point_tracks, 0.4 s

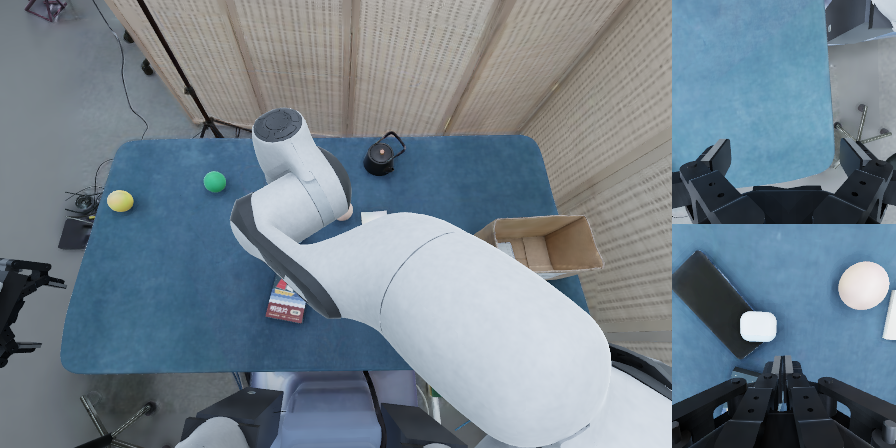R -82 -17 720, 0 37 93, 99 -12 5, 1. L -468 146 487, 0 36 93, -11 93 -36, 85. Camera 833, 0 -36 -93
0: (295.7, 193.4, 0.609)
1: (297.4, 217.2, 0.720)
2: (306.3, 216.2, 0.721)
10: (-40.0, 306.3, 0.375)
11: (30.7, 349.4, 0.468)
12: (60.6, 282.0, 0.506)

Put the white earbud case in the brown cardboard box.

0: (291.7, 196.9, 0.638)
1: (285.9, 219.9, 0.748)
2: (310.5, 217.4, 0.751)
10: (-40.1, 306.2, 0.375)
11: (30.6, 349.4, 0.468)
12: (60.5, 282.0, 0.506)
